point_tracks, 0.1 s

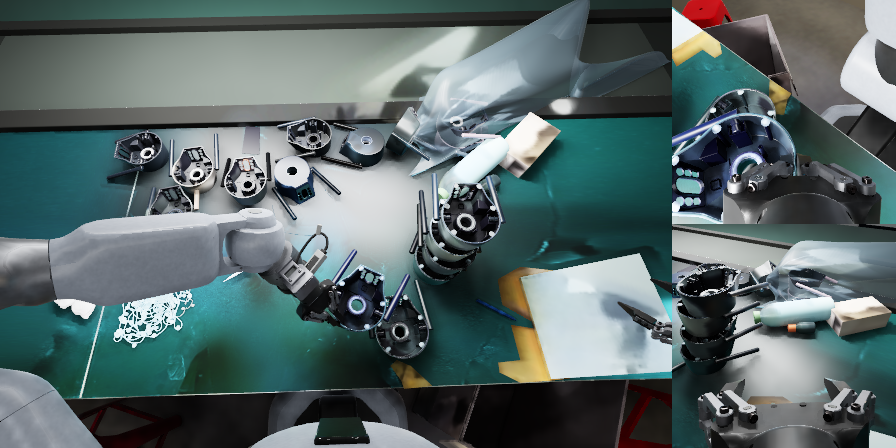R 574 130 616, -40 -42 81, 87 -45 20, 90. L 11 216 695, 48 66 58, -69 69 -21, 5. Camera 867, 0 -40 -92
0: (723.9, 336.5, 0.518)
1: (616.9, 306.3, 0.605)
2: (656.8, 278.2, 0.626)
10: (312.1, 294.8, 0.625)
11: (337.1, 328.8, 0.693)
12: (345.2, 319.9, 0.698)

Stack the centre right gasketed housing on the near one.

10: (311.2, 299.4, 0.619)
11: (336.4, 333.2, 0.686)
12: (343.2, 326.4, 0.690)
